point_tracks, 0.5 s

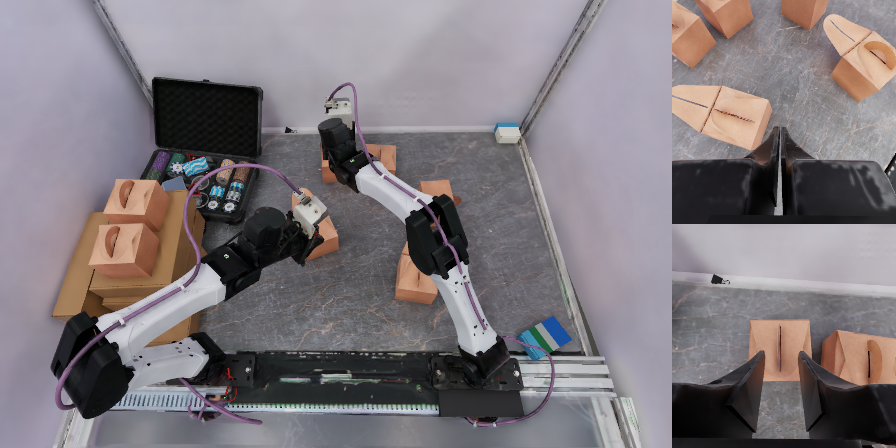R 5 -224 1050, -4 -60 80, 100 -8 0, 36. L -36 33 861, 69 -28 66, 64 66 -39, 0. Camera 952, -2 -50 -87
0: (340.1, 163.3, 0.954)
1: (327.8, 143.8, 1.050)
2: (347.9, 142.3, 1.050)
10: (277.7, 256.2, 0.781)
11: (322.7, 241.5, 0.857)
12: (317.2, 235.6, 0.865)

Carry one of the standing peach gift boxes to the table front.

0: (338.3, 166.8, 0.995)
1: (328.0, 148.0, 1.092)
2: (344.0, 146.7, 1.092)
10: (278.0, 256.3, 0.782)
11: (322.8, 241.8, 0.858)
12: (317.3, 235.8, 0.866)
